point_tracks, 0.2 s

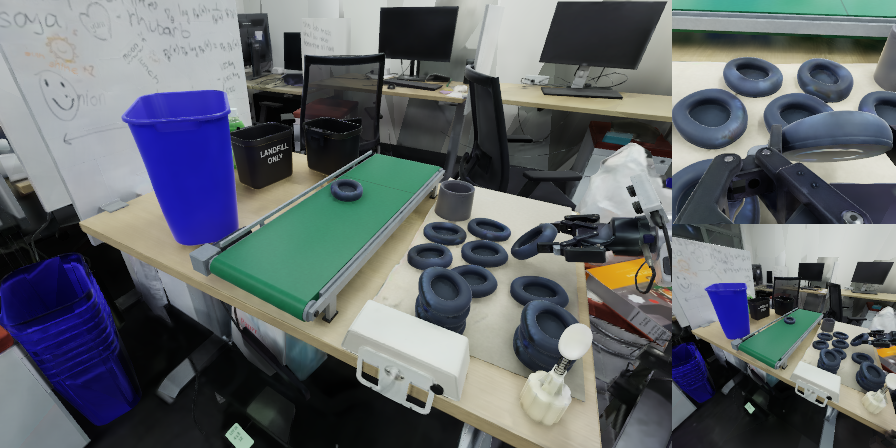R 422 28 689, -82 3 58, 49 -48 73, 77. Camera 465, 0 -85 -53
0: (615.7, 236.8, 0.620)
1: (539.1, 249.9, 0.654)
2: (541.4, 226.2, 0.724)

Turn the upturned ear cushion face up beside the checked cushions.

0: (612.3, 240.7, 0.634)
1: (537.5, 248.9, 0.674)
2: (539.5, 231.4, 0.730)
